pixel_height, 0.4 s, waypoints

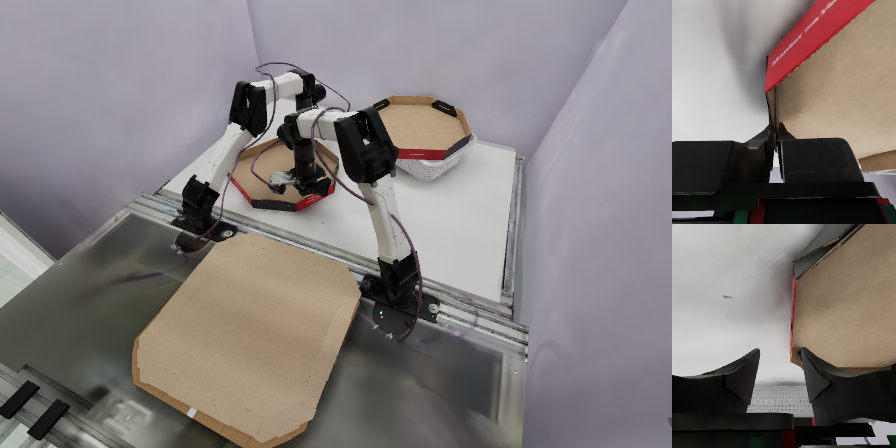R -55 672 745, 1 100 -1, -61 1 79, 55. L -153 716 1066, -4 100 1, -13 0 -99, 6. Camera 735, 0 74 67, 100 0 0

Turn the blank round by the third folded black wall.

R318190062500500500501 L298143021498500497494
